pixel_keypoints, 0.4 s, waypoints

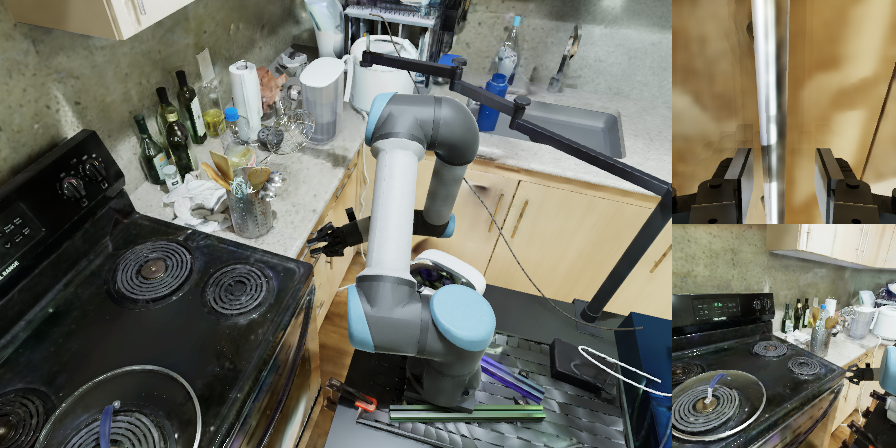R -71 73 1399, -95 31 6, 29 75 60, 30. Camera 1109, 0 -71 -71

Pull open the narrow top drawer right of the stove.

R514508486477527500485544494
